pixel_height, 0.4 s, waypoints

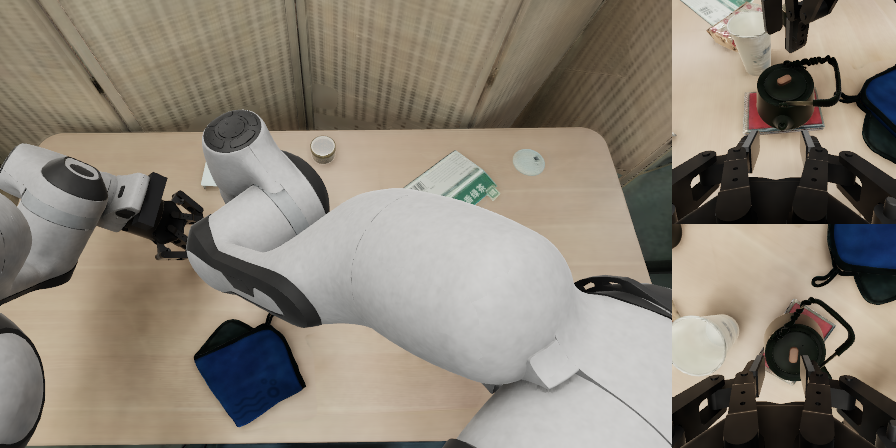R -125 735 318, -1 100 1, -85 0 -52, 33. L -250 767 333, 70 71 -5, -9 1 -100, 38. Camera 878, 0 90 43, 100 0 0

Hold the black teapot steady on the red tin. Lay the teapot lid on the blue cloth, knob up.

R264239128499502499501 L212242097499505500501
